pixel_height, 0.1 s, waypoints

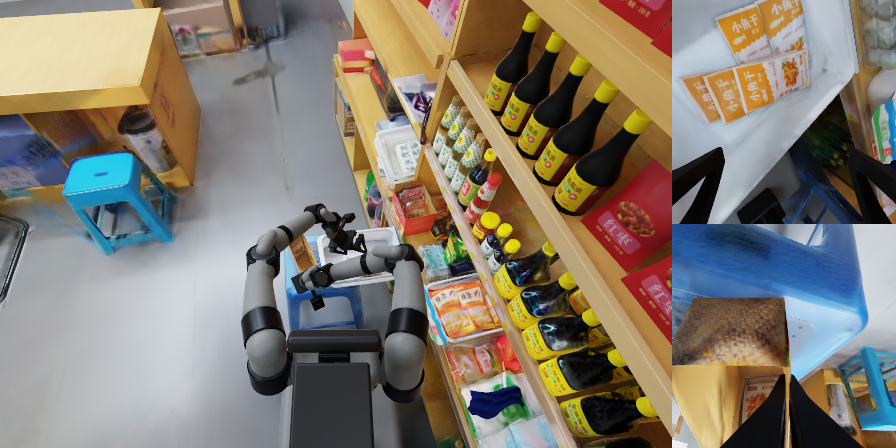R -142 1238 582, -22 87 43, -89 0 -46, 2. L 48 1146 652, 56 82 -12, 78 -56 -27, 87. Camera 1306, -2 83 56, 100 2 0

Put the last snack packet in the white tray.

R305280068499500500498 L354252159499500501501
